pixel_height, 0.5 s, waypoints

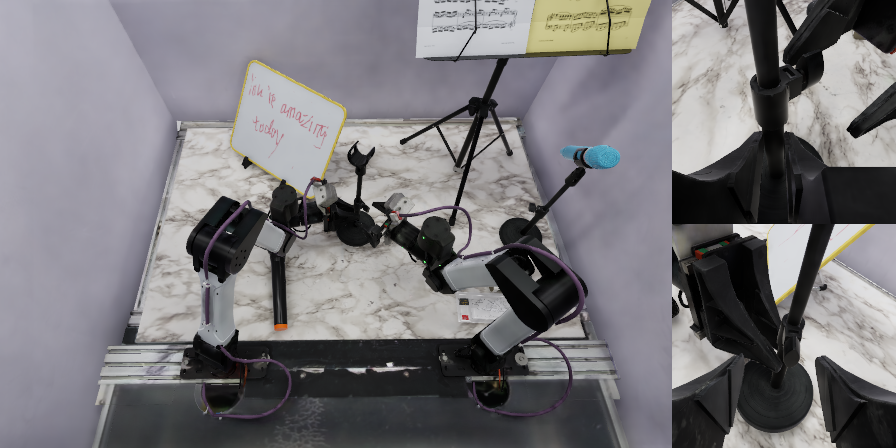R 73 809 491, -76 1 65, 64 -17 75, 57. L 41 854 525, 98 1 22, 22 0 -98, 16. Camera 949, -1 87 50, 100 1 0

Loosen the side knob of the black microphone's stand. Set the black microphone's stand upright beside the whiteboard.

R368210147403502582501 L353221068487501506484
